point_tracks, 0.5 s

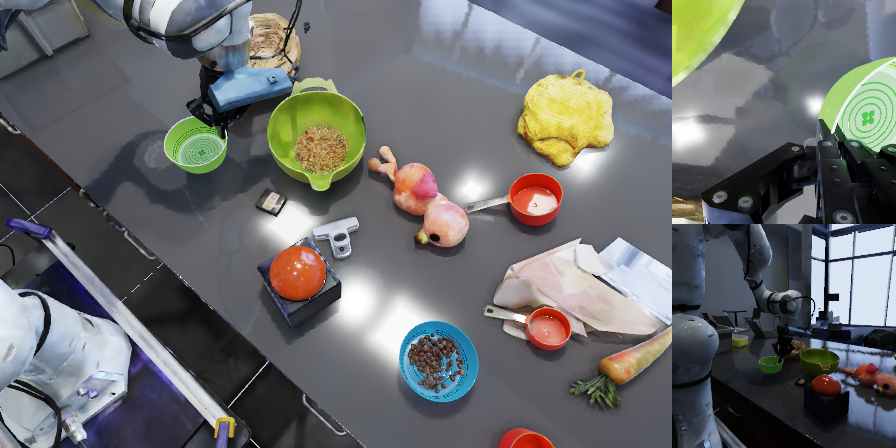R -222 -181 839, -21 56 80, -79 38 -48, 3. Camera 723, -1 -45 -89
0: (222.4, 80.2, 0.744)
1: (227.6, 129.6, 0.845)
2: (217.0, 132.8, 0.834)

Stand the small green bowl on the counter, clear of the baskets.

0: (224.6, 88.2, 0.755)
1: (229.9, 136.0, 0.857)
2: (220.4, 138.8, 0.848)
